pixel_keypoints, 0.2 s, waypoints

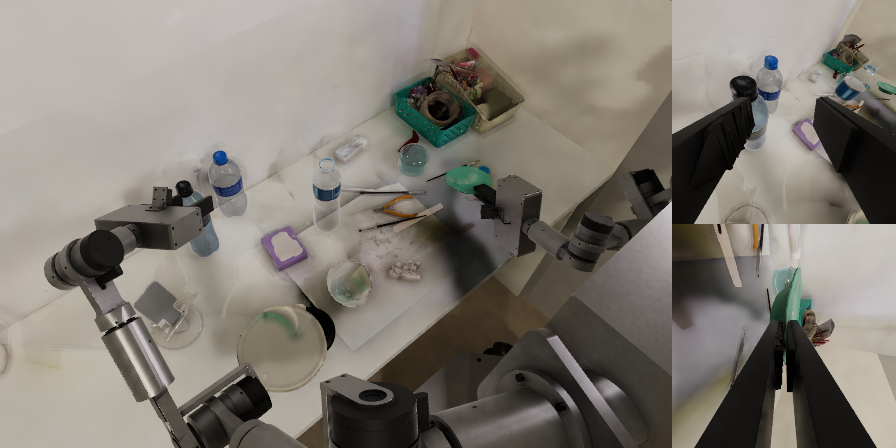R 328 -73 1093, -33 -46 82, -11 -85 -52, 3. L -268 -37 903, 29 -33 90, 96 5 -29, 55. Camera 952, 0 -58 -81

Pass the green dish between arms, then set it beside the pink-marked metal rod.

R688479522663448523664438527 L302503500355470507322462495
